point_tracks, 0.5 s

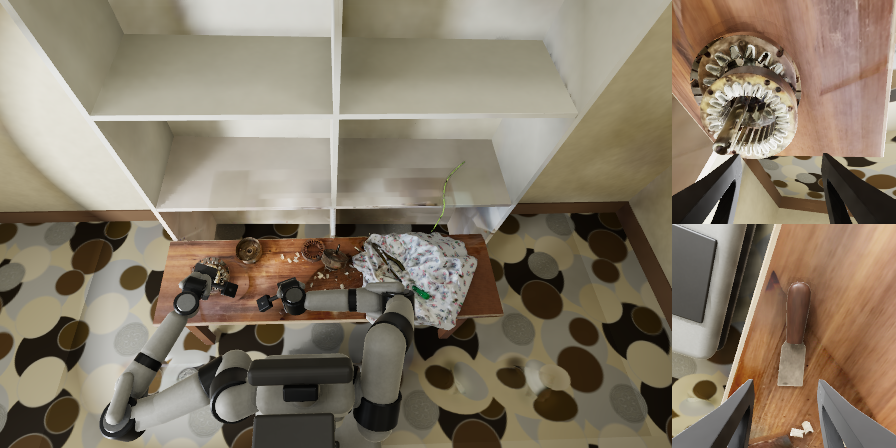R -145 270 1309, -1 52 85, -37 -79 48, 39. L -433 197 1258, -25 24 94, -25 92 -30, 49. Camera 1342, 1 -51 -86
0: (290.1, 290.1, 1.206)
1: (296.2, 311.3, 1.294)
2: (290.5, 295.7, 1.323)
10: (200.7, 280.5, 1.146)
11: (200.0, 294.5, 1.248)
12: (207.5, 274.0, 1.269)

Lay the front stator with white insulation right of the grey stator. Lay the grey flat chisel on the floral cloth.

0: (287.2, 290.8, 1.212)
1: (293.1, 312.0, 1.299)
2: (288.0, 296.1, 1.329)
10: (200.5, 280.5, 1.152)
11: (199.5, 294.2, 1.254)
12: (207.0, 273.8, 1.275)
